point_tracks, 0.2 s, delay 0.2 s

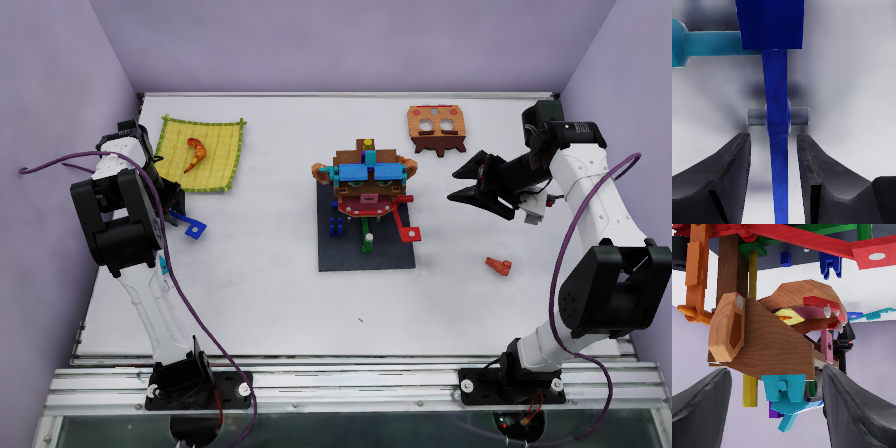R 239 -72 905, -48 28 83, -30 84 -45, 48. L -374 -19 1082, -6 46 88, 44 -78 44, 27. Camera 954, 1 -49 -87
0: (507.1, 163.1, 0.805)
1: (461.7, 173.0, 0.920)
2: (455.4, 201.2, 0.890)
10: (161.1, 188.6, 0.976)
11: (181.1, 208.2, 1.092)
12: (169.2, 223.8, 1.072)

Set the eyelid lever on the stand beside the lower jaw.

0: (507.1, 163.1, 0.805)
1: (461.7, 173.0, 0.920)
2: (455.4, 201.3, 0.889)
10: (161.2, 188.6, 0.976)
11: (177.7, 212.5, 1.087)
12: (172.7, 219.2, 1.078)
